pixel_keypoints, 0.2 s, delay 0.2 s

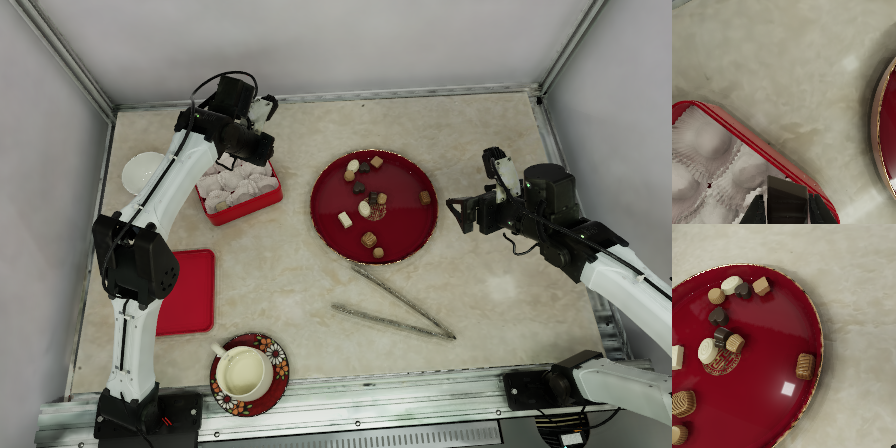R 263 -52 832, -44 -33 83, 89 -30 35, 90. L -159 -163 946, 26 0 96, 90 37 -25, 22. Camera 927, 0 -40 -92

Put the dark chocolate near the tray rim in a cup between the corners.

R683489500612472500656449500 L389371527423399522411391522
